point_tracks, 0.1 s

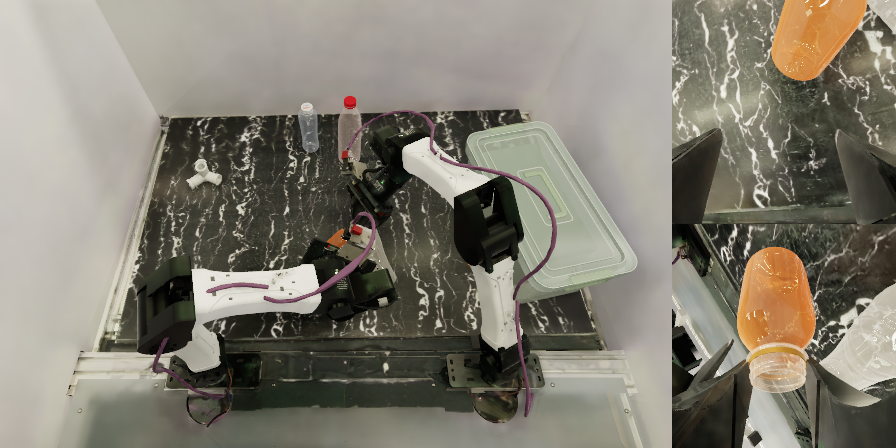R 52 15 944, -66 63 41, 51 -3 86, 39. L -24 103 879, -9 -36 93, 89 38 23, 86. Camera 944, -2 -50 -86
0: (395.7, 196.3, 0.895)
1: (352.6, 231.1, 0.919)
2: (364.3, 229.9, 0.969)
10: (328.9, 301.3, 0.767)
11: (346.8, 280.1, 0.891)
12: (302.7, 262.7, 0.867)

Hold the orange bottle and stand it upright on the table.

0: (395.6, 196.3, 0.894)
1: (356.5, 230.7, 0.935)
2: (360.5, 230.3, 0.952)
10: (341.1, 318.7, 0.791)
11: (349.5, 285.6, 0.912)
12: (310.7, 268.7, 0.864)
